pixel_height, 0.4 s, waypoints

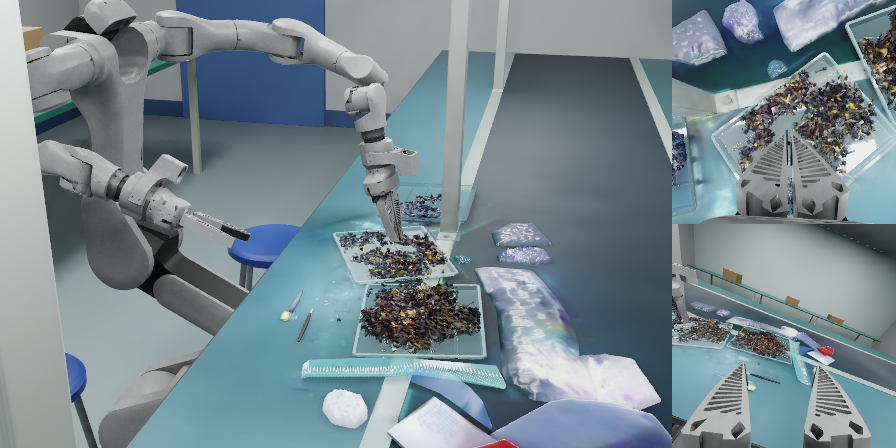R -191 617 1513, 91 34 -22, -11 -31 -94, 119. L 144 763 1890, 22 97 -12, -48 0 -88, 6. Camera 805, 0 36 93, 100 0 0

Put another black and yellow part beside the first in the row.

L397232053500500499494
